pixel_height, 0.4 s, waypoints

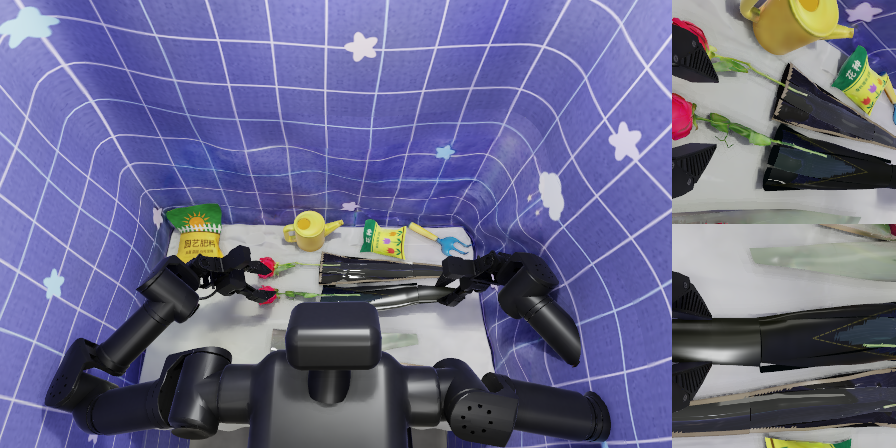R 320 1149 426, -36 93 2, 1 -2 100, 41. L -183 1116 442, 59 78 21, 26 6 -96, 60. Camera 1235, 1 87 50, 100 -1 0

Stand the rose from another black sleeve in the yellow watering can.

R443300050499503508459 L276290097496514503474
